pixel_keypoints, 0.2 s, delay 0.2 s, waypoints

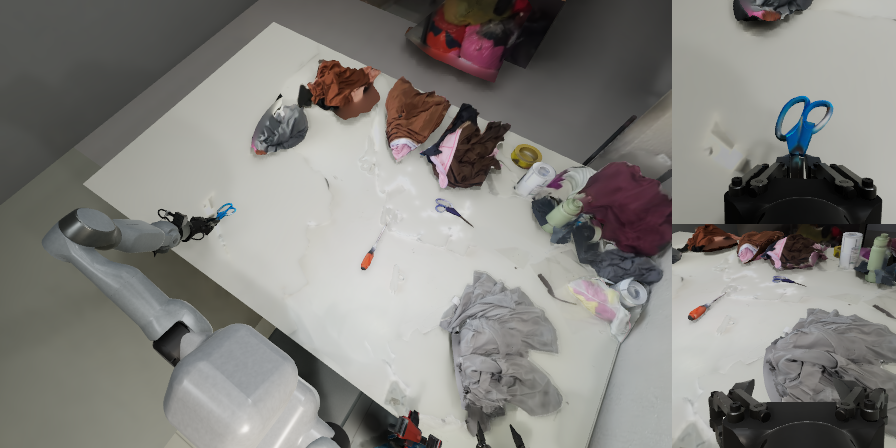R 438 555 953, 6 -47 88, 99 10 -1, 89. L -494 -16 1429, 31 -22 92, 88 43 -20, 17. Camera 1367, 0 -43 -90

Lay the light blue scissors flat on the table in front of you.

L382540473408540467406534467
